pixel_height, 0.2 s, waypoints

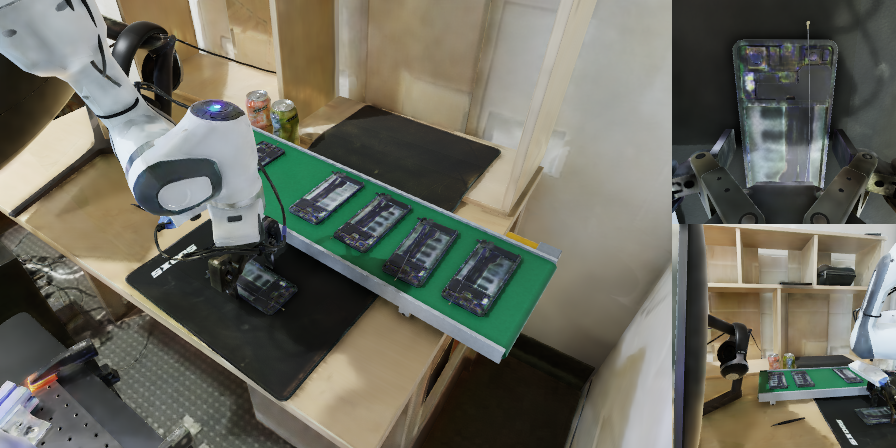R -159 638 556, 0 100 0, -60 0 -80, 88. Camera 646, -1 67 74, 100 1 0

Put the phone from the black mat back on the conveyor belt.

R252280010500499500460
